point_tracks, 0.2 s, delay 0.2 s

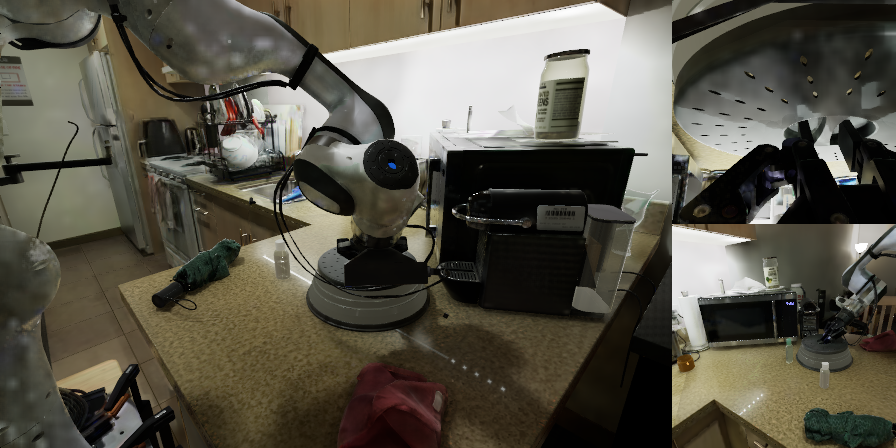R 69 74 726, 1 43 90, -100 4 -1, 27. Camera 400, -4 -94 -33
0: (374.0, 236.3, 0.618)
1: (380.0, 258.5, 0.726)
2: (357.8, 259.5, 0.726)

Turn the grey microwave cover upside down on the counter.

0: (372.5, 242.5, 0.621)
1: (378.5, 263.6, 0.730)
2: (356.5, 264.6, 0.729)
